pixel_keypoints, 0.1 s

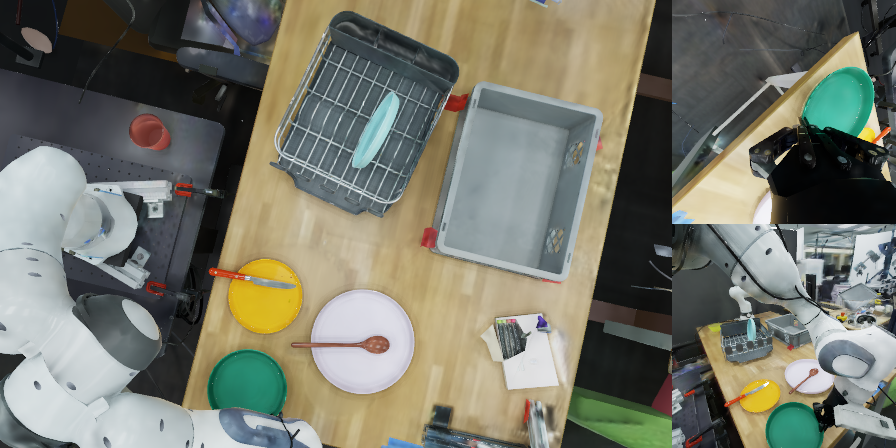R -151 455 1140, -23 -21 95, -56 -77 -31, 3. Camera 1207, 0 -6 -100

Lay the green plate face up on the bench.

R442844516440797514435791516
